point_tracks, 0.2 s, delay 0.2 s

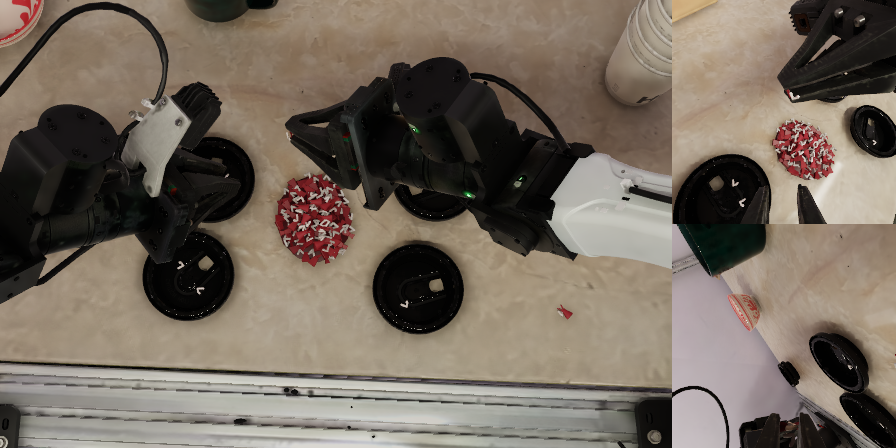R -31 -86 791, -82 -21 54, 22 74 63, 13. L -107 -39 786, 71 -20 67, 61 66 -44, 20. Camera 860, 1 -24 -97
0: (415.6, 152.5, 0.727)
1: (298.4, 115.6, 0.780)
2: (307.2, 144.7, 0.801)
10: (102.4, 206.3, 0.705)
11: (231.5, 195.8, 0.777)
12: (207.9, 168.1, 0.794)

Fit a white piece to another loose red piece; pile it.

0: (394.8, 163.4, 0.706)
1: (307.2, 155.6, 0.800)
2: (322.7, 182.1, 0.810)
10: (87.1, 231.4, 0.690)
11: (180.5, 250.5, 0.797)
12: (156.3, 218.8, 0.807)
